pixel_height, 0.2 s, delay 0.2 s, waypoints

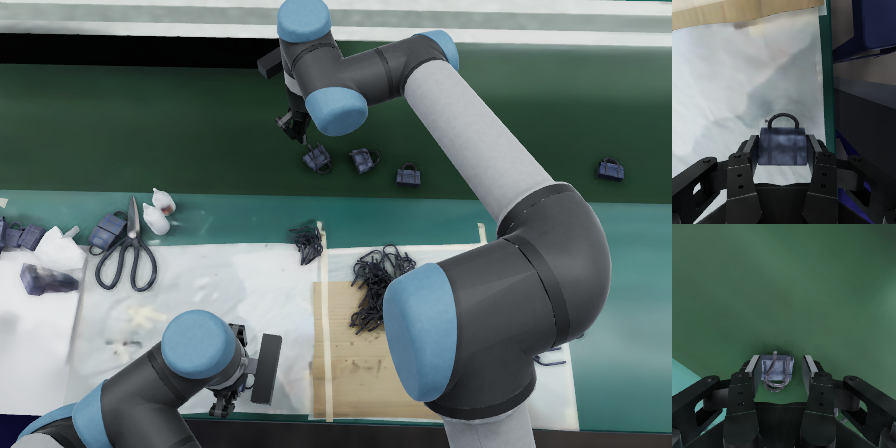R -45 918 566, 0 100 -1, 78 0 63, 38. L -159 936 122, -1 100 0, -14 -1 -99, 42. Camera 988, 0 93 38, 100 0 0

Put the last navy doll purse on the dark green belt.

R311125083501500500505 L235376065501501499460
